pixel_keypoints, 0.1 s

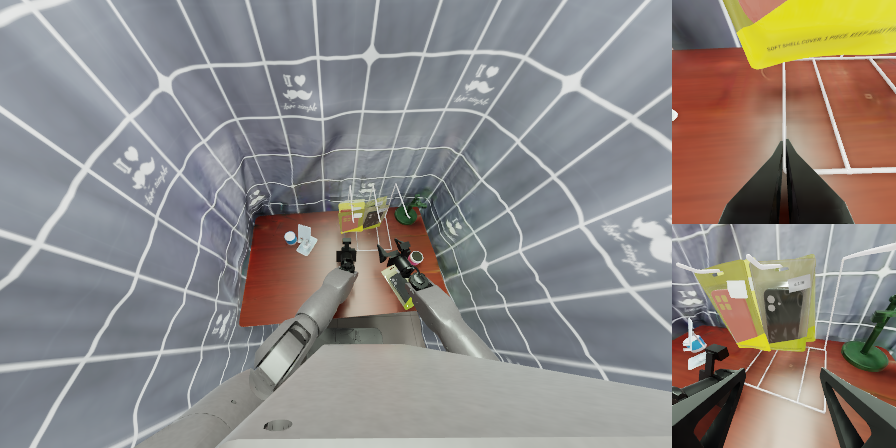R 234 90 854, -36 -67 65, 93 -26 25, 88. L 52 127 1034, 0 -43 90, 100 -1 0, 4. Base. Camera 973, 0 -50 -87

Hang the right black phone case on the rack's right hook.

R571565498543543510565530511 L511554500510534500508534500 B500500500
